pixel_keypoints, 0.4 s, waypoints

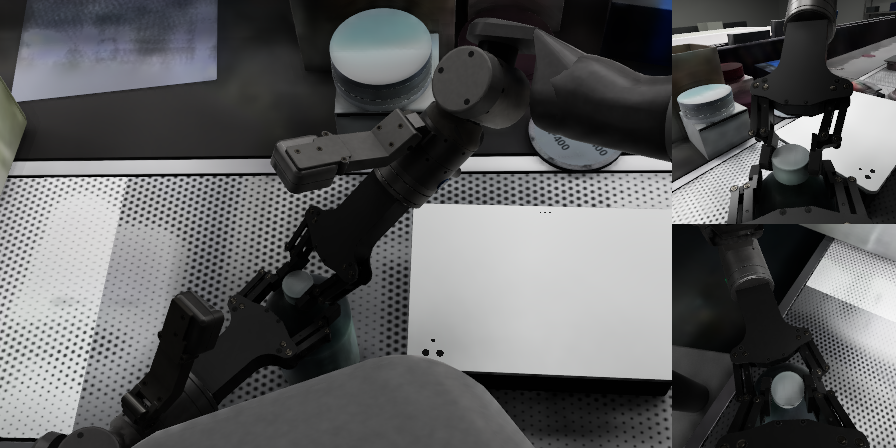R -35 59 859, -63 67 38, -48 -73 50, 30. L -28 69 884, 71 -59 38, 70 58 -42, 58. Camera 948, -9 -52 -85

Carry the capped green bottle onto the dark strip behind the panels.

R551481491474626498456568497 L379724502484624513458589494
